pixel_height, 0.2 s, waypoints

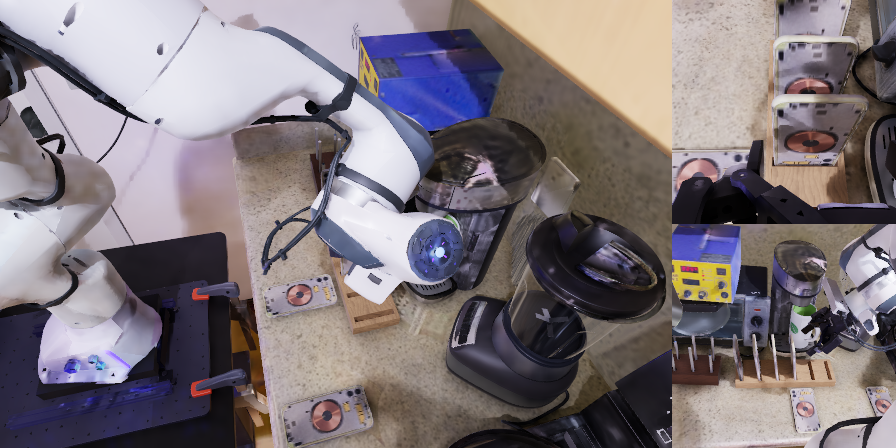R 53 599 493, -17 73 66, 97 0 25, 84. Camera 749, 0 75 66, 100 0 0

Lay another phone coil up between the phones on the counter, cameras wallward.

R365240148501500500500
